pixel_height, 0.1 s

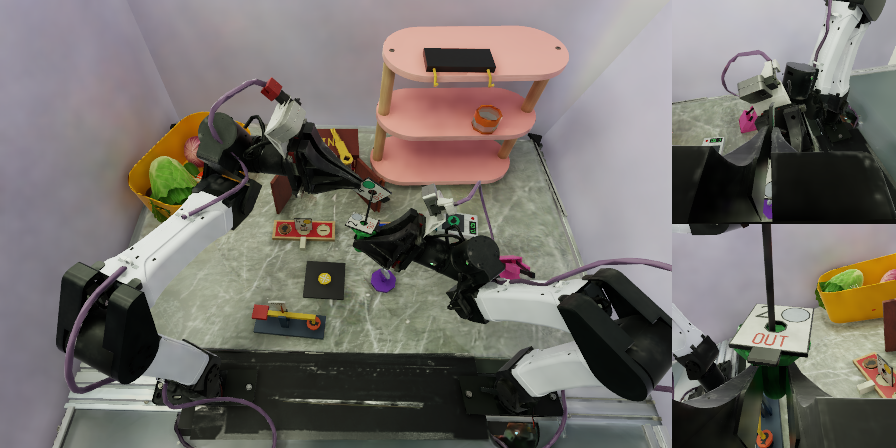R 52 600 364, -91 -28 29, 20 31 93, 18. L 30 459 387, 97 -11 -22, -22 5 -97, 2. Camera 846, 1 83 55, 100 -1 0

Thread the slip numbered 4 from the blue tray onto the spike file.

R362238246500500500482 L354176388487500503498
